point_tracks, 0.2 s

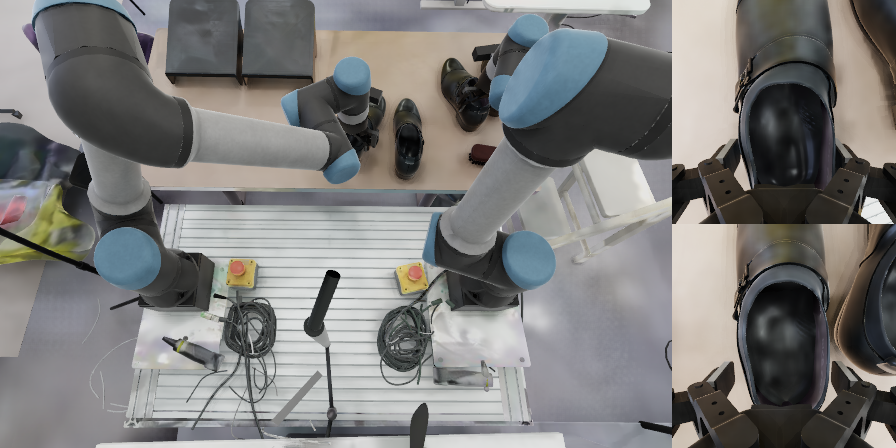R 403 -341 1049, -2 24 97, 99 -15 6, 85. L 47 -230 1014, 4 25 97, 91 39 -14, 76. Camera 935, 1 -34 -94
0: (494.3, 80.0, 0.932)
1: (458.1, 108.2, 1.046)
2: (493.1, 103.4, 1.052)
10: (352.7, 118.7, 0.898)
11: (368.5, 147.9, 1.007)
12: (337.0, 135.5, 1.021)

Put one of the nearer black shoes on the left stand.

0: (493.7, 80.9, 0.936)
1: (458.3, 109.0, 1.049)
2: (491.9, 104.4, 1.056)
10: (352.8, 118.7, 0.898)
11: (361.9, 145.3, 1.010)
12: (343.5, 138.1, 1.018)
